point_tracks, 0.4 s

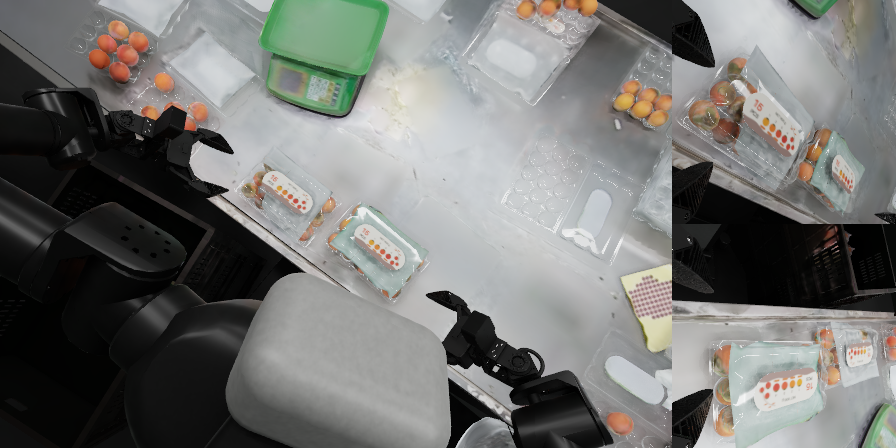R 164 190 866, -61 -27 74, 64 -71 27, 92. L -239 -119 920, 71 24 66, -3 95 -31, 91. Camera 1002, 0 -19 -98
0: (457.3, 337.6, 0.778)
1: (395.6, 331.1, 0.851)
2: (426.1, 291.4, 0.882)
10: (183.1, 154.5, 0.841)
11: (230.4, 195.0, 0.903)
12: (235.6, 151.6, 0.937)

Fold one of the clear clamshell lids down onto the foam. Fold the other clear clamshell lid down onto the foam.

0: (457.3, 337.5, 0.778)
1: (395.6, 331.1, 0.851)
2: (426.1, 291.4, 0.882)
10: (214.8, 157.8, 0.816)
11: (254.8, 197.1, 0.893)
12: (263.2, 164.0, 0.913)
